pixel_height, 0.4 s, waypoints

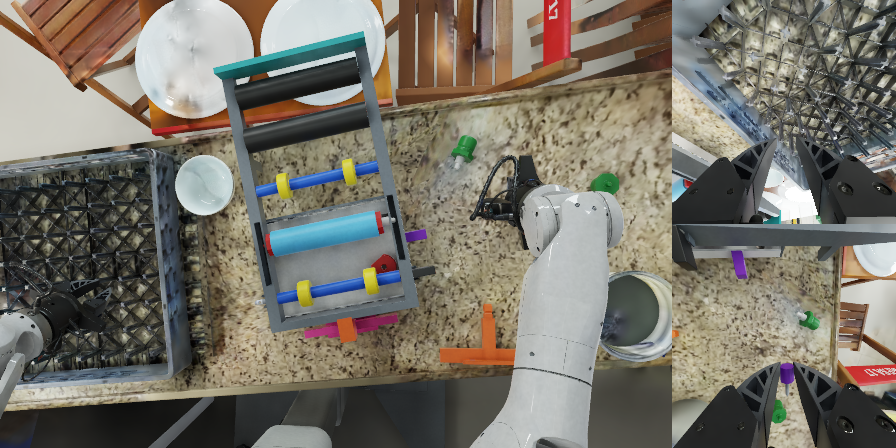R 206 917 50, -8 98 20, -8 -21 97, 16. L -571 932 -127, 13 95 28, -91 0 42, 34. Camera 1101, -12 99 0, 99 12 0

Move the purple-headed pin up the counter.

R430213184497471498484 L100289168500500500499
